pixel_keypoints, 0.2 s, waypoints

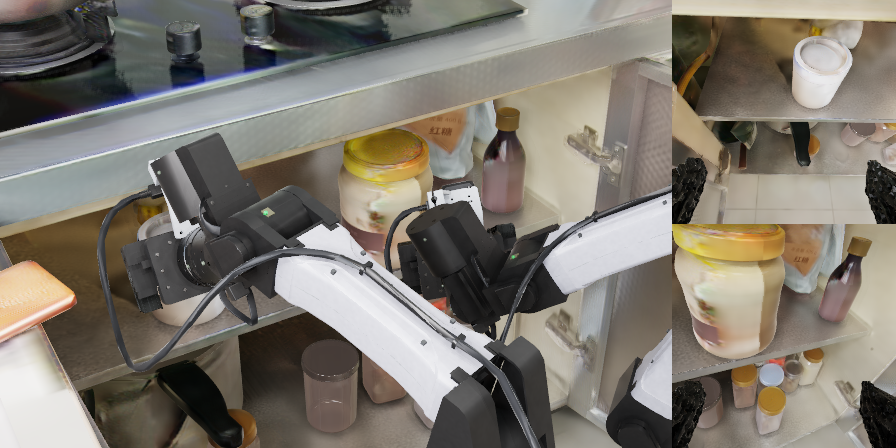R 145 26 1336, -3 -28 96, 98 -18 -2, 94. L -154 40 1101, -36 10 93, 88 -29 37, 94. Camera 861, -2 -84 -54

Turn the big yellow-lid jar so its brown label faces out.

R585555511541489508632490502
